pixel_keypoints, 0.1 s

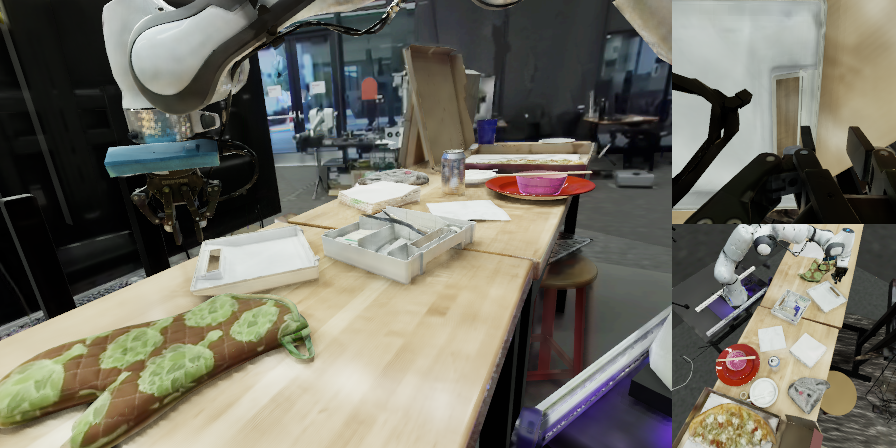R -252 19 609, 3 89 45, -96 14 -22, 31. Camera 276, -9 -94 -32

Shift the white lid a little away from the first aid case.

R340422508374517506340526505
